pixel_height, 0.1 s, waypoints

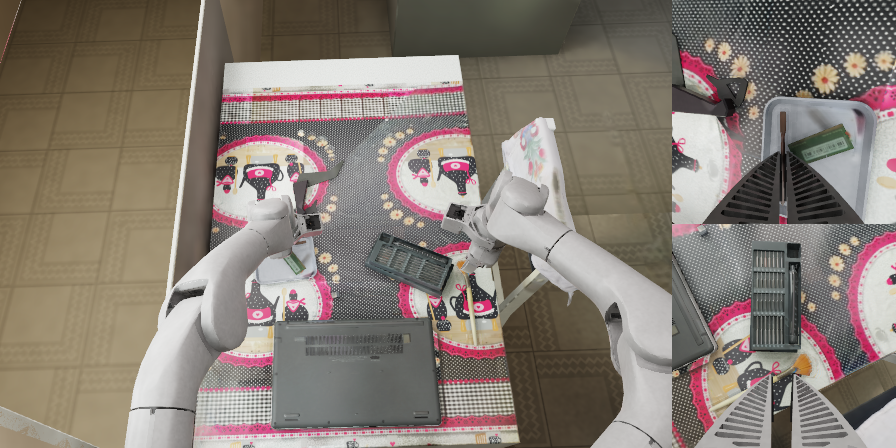R 268 1185 557, -5 99 10, 41 -7 91, 22. L -154 1282 653, -5 95 30, 19 30 -93, 4. Camera 1309, -2 87 49, 100 2 0

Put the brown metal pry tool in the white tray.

R468263123500499500499 L283246024500501501513
